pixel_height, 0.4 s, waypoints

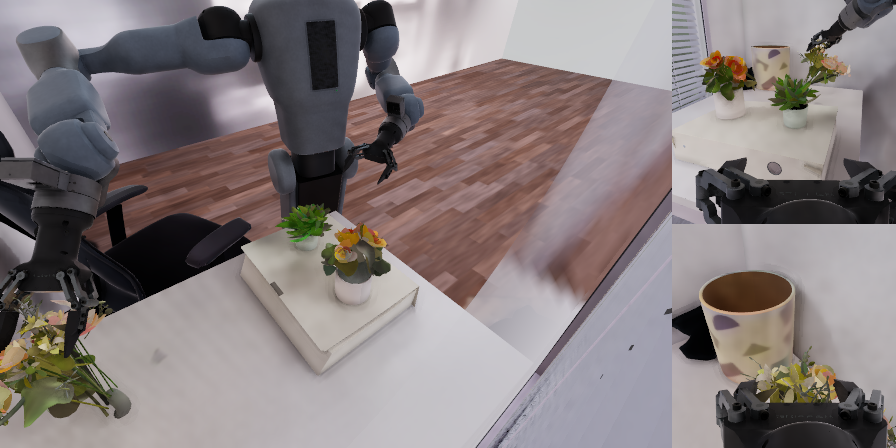R -394 402 230, 2 58 -81, -100 -1 -3, 81. L 61 449 746, -50 32 -80, -85 0 53, 103. Camera 592, 0 63 78, 100 0 0

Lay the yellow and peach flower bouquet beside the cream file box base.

R136278182500457499459 L359179143500500500499
